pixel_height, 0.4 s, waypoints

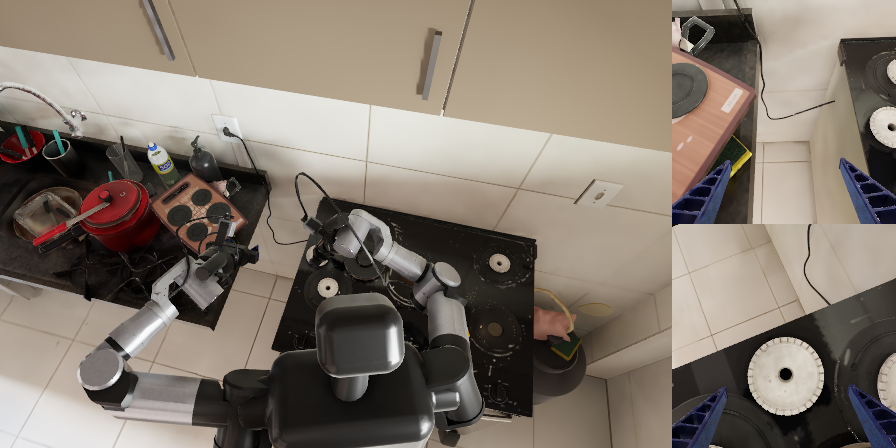R -76 1194 631, -43 85 31, 58 0 81, 95. L -302 1081 593, 19 63 76, 97 0 -25, 87. Camera 1251, -2 85 52, 100 2 0

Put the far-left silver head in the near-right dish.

R319255006500500500501 L243243170500500500499
